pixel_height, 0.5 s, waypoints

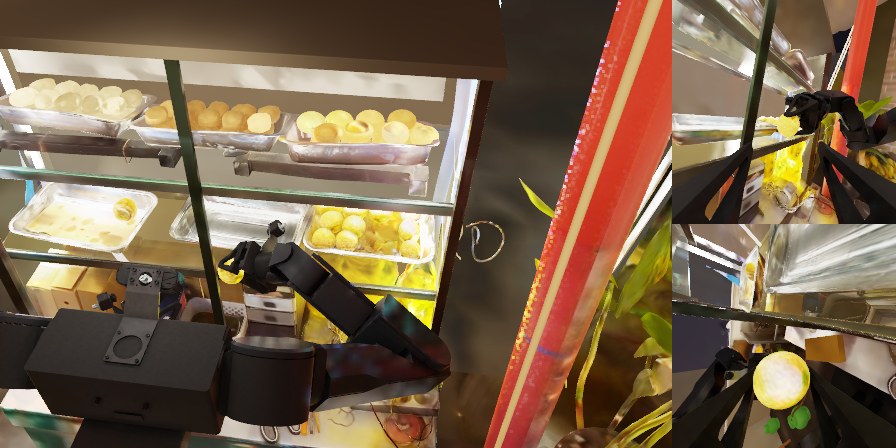R -217 961 879, -80 50 33, 55 83 9, 56. L -338 977 824, 76 -42 49, 46 -18 -87, 74. Camera 1036, 0 69 73, 100 0 0

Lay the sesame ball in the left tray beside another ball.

R196275089494489500498 L171296059500500500501
